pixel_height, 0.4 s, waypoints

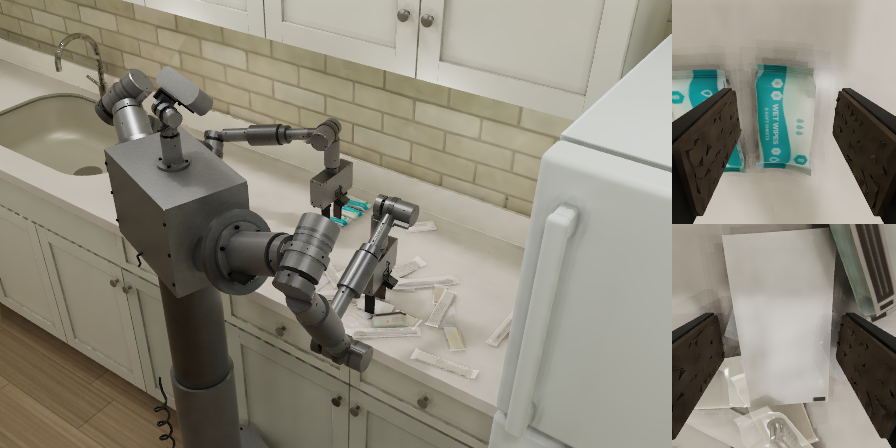R 101 1253 1477, -2 100 0, -45 -1 -89, 58. L -12 1216 1806, 0 100 1, -57 0 -82, 47. Camera 1275, 0 56 83, 100 0 0

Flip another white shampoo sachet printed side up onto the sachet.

R376303016500500500501 L331220054500499500499
